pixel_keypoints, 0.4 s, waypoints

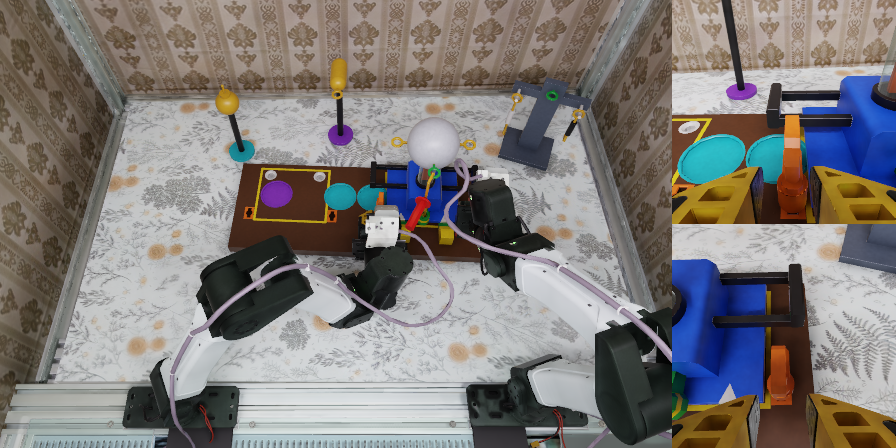R 269 -27 976, 8 -34 94, 100 6 -6, 24. L 85 -15 1003, 4 -79 61, 100 1 -5, 24. Camera 959, -3 -50 -87

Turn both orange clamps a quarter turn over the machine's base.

R652513501626479501652481501 L544565498555489498536488498
